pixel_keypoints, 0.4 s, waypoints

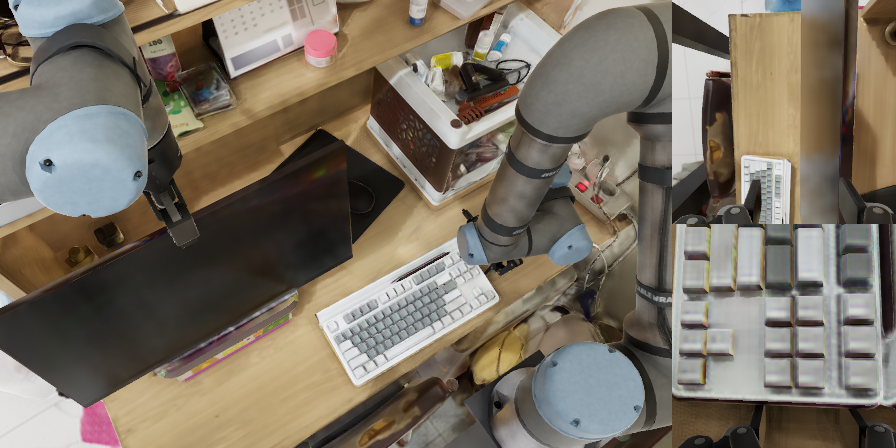R 323 86 1224, -20 58 79, -52 -74 42, 55. L -196 -1 671, 3 54 84, -53 -70 48, 56. Camera 1127, 0 -49 -87

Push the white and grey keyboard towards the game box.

R641532486628594488609559486 L311405500330465502356534498
